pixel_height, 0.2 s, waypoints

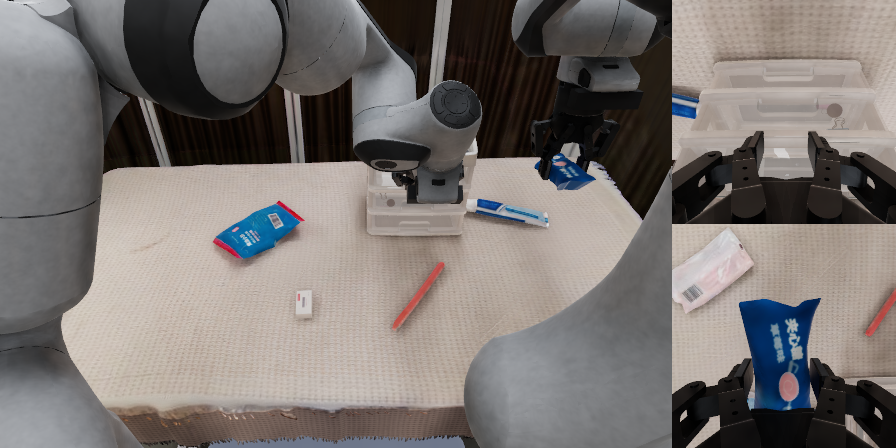R 385 444 631, -1 98 -17, -100 0 5, 48. L 158 529 710, 3 82 57, -100 0 5, 40. Camera 675, -2 66 75, 100 3 0

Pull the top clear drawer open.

R562170230500500501460 L421186147500500500499
